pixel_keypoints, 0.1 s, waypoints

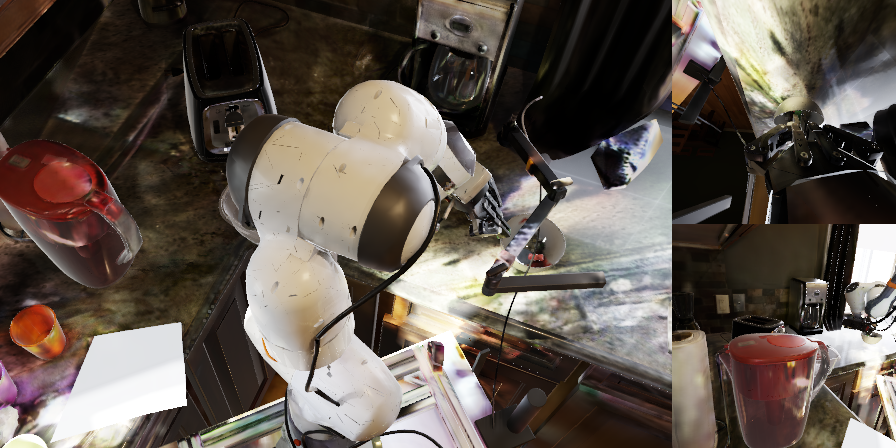R 309 12 1247, 61 57 55, 24 -79 56, 9. Camera 1145, 0 -54 -84

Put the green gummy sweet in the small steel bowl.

R642446494675509496675496492
